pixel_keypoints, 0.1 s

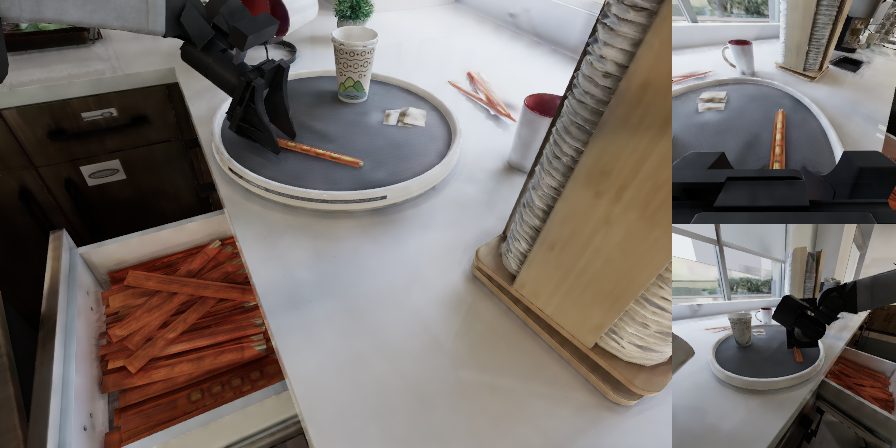R -91 -139 653, 80 60 8, -36 58 -73, 54. Camera 393, 2 -72 -69

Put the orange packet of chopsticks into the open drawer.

R392313511461361512440394511
